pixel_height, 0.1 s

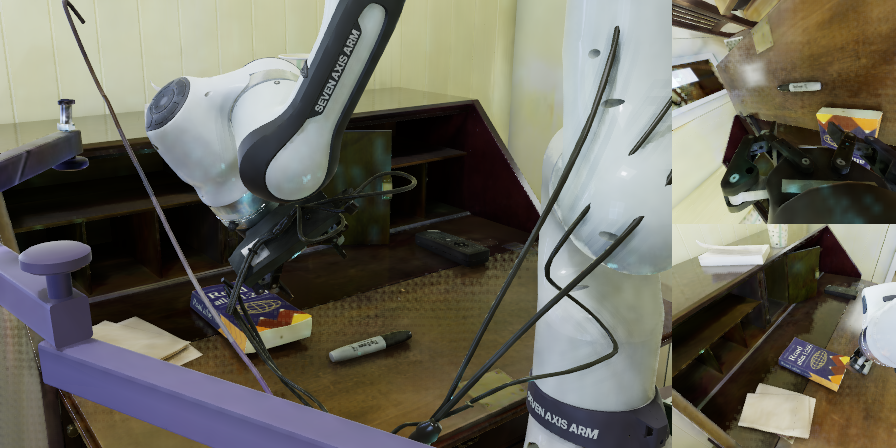R -27 371 944, 44 75 49, -79 58 -17, 88. Camera 468, 0 30 95, 100 0 0

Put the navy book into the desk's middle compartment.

R316281092503457477499
